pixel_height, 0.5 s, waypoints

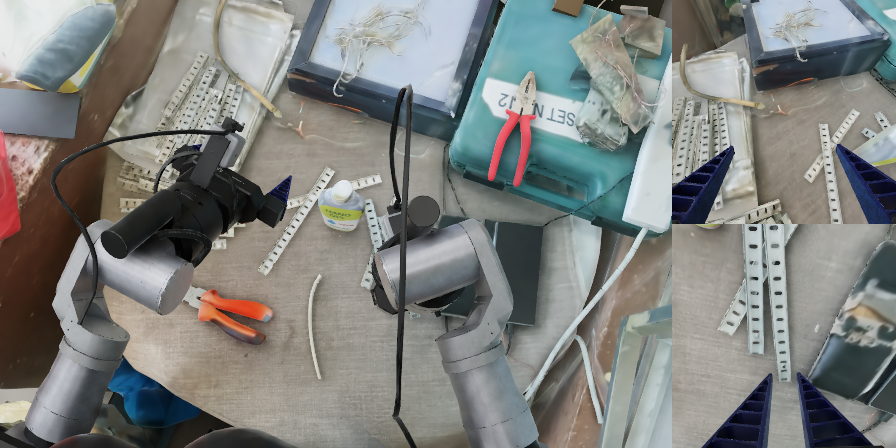R 116 1000 139, -2 100 6, 96 0 27, 27. L -114 913 324, 43 59 68, 85 -2 -52, 103. Camera 1037, 0 97 25, 100 0 0

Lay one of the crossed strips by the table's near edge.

R410298011501498500499
